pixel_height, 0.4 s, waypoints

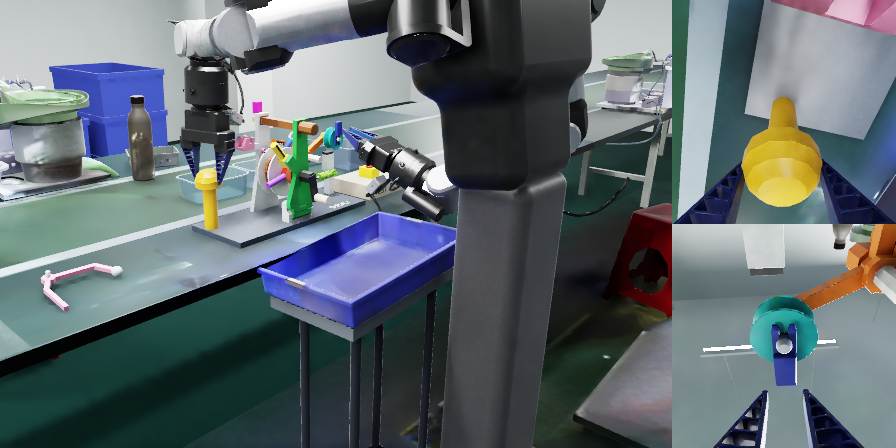R 33 286 1497, -73 -27 62, -64 0 -76, 28. L -267 348 1286, -1 100 0, 90 1 -44, 56. Camera 473, 0 33 94, 100 -1 0

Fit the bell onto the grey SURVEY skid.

R349132186500500500501 L209178125500500499514
